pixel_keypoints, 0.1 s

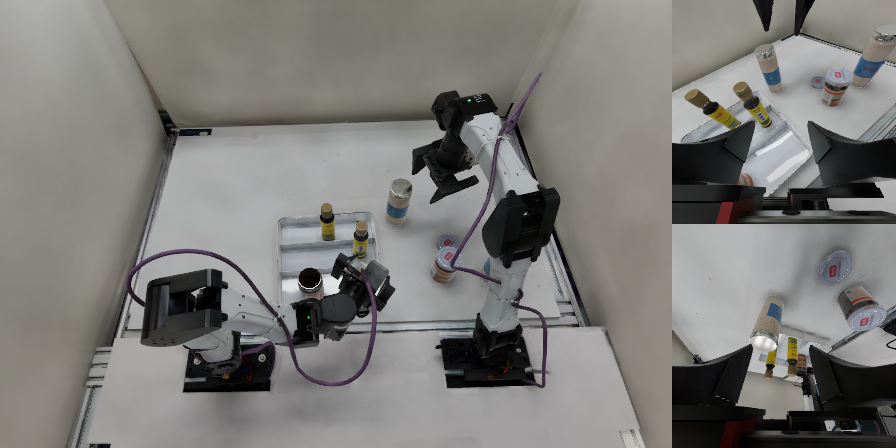R 225 -97 942, -1 45 89, 39 82 -41, 86. L 81 102 874, 54 -67 51, 83 54 -16, 85. Camera 950, -2 -51 -86

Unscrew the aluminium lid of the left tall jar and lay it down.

R590391498571410501587465495 L520618500572583480533537489
